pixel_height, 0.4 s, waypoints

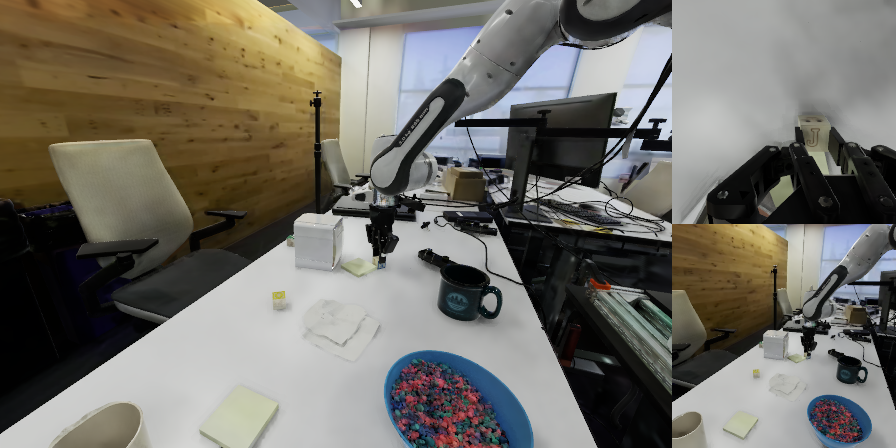R 135 369 747, -1 100 0, 43 0 -90, 29. Camera 401, 0 33 94, 100 -1 0

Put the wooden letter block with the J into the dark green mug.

R382246072500500500471
